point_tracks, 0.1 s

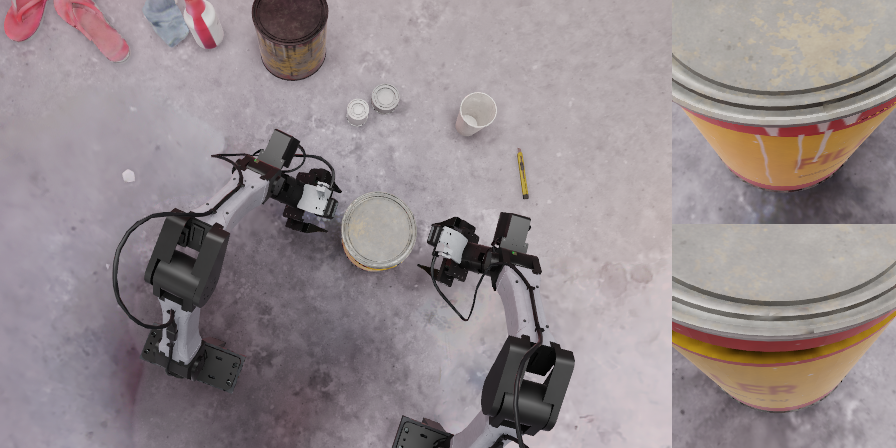R 205 49 1097, -69 -17 71, 35 -93 12, 92. L -15 -31 1105, 72 33 61, -33 94 -11, 92. Camera 1291, -1 -13 -99
0: (479.1, 258.8, 1.012)
1: (421.6, 270.9, 1.090)
2: (438.8, 222.7, 1.103)
10: (286.3, 189.7, 1.032)
11: (320.6, 233.7, 1.099)
12: (337.6, 186.2, 1.111)

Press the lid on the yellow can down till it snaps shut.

0: (481.0, 260.2, 1.012)
1: (422.3, 272.3, 1.086)
2: (439.0, 223.8, 1.100)
10: (287.3, 191.7, 1.032)
11: (320.8, 236.6, 1.098)
12: (338.9, 189.5, 1.111)
